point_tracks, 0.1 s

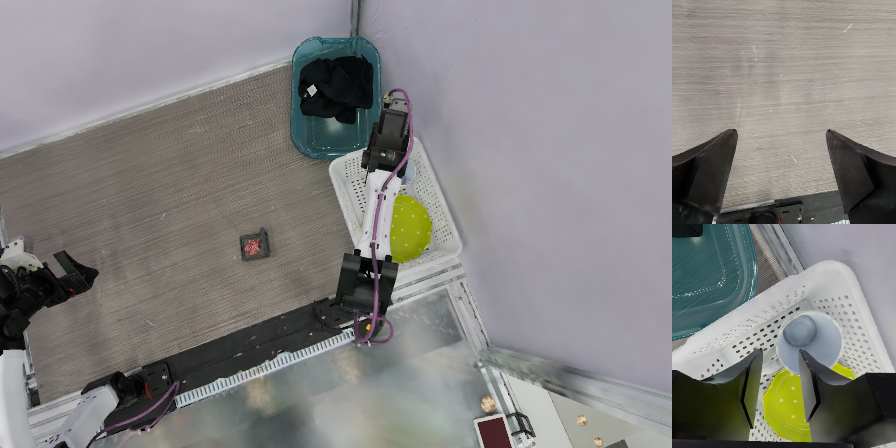R 130 -175 1012, 18 -37 91, 98 18 -11, 34. L -603 123 919, -5 -43 90, 93 -35 -11, 87. Camera 1107, 0 -20 -98
0: (384.3, 166.0, 0.902)
1: (376.8, 153.1, 1.015)
2: (398.0, 156.6, 1.008)
10: (42.3, 309.7, 0.811)
11: (94.0, 269.4, 0.914)
12: (54.4, 285.1, 0.925)

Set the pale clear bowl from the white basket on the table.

0: (383.8, 168.0, 0.913)
1: (376.2, 155.5, 1.026)
2: (397.3, 158.9, 1.020)
